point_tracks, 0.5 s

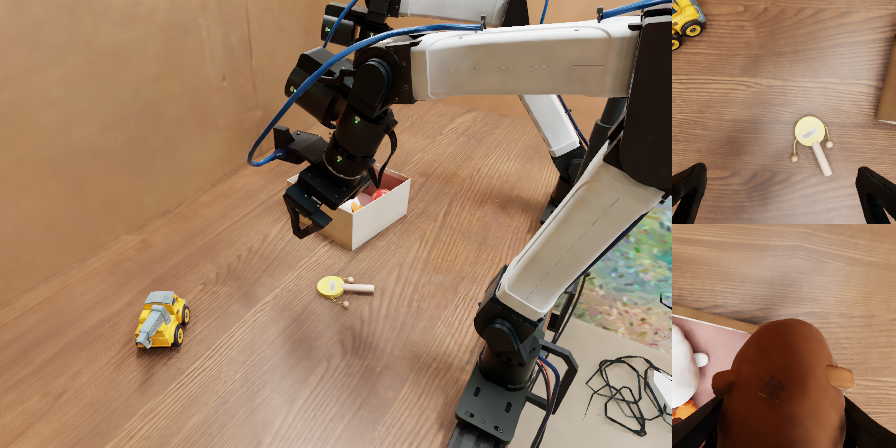R 43 -249 944, -15 66 74, 48 -61 64, 56. L -25 -13 621, -34 62 71, 52 -50 69, 91. Camera 541, 0 -81 -58
0: (366.2, 61.6, 0.855)
1: (347.2, 119.9, 0.920)
2: (362.6, 104.9, 0.968)
10: (348.8, 154.8, 0.536)
11: (338.7, 197.8, 0.659)
12: (296.9, 234.6, 0.583)

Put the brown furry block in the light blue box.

0: (356.1, 85.6, 0.824)
1: (342.7, 140.5, 0.899)
2: (353.4, 134.4, 0.919)
10: (348.8, 154.9, 0.536)
11: (338.9, 197.8, 0.659)
12: (296.8, 234.9, 0.582)
